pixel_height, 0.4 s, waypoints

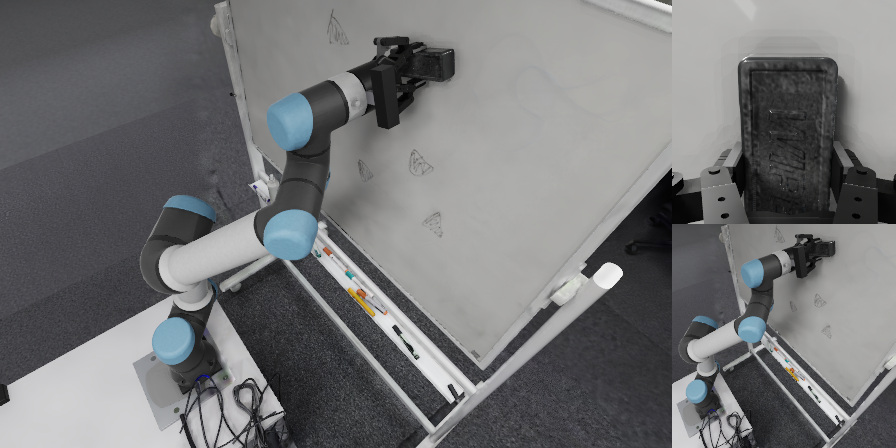R 148 386 661, 78 3 63, 19 94 -28, 46. Camera 1300, 0 79 61, 100 0 0

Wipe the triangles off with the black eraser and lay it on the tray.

R405054919500500500460
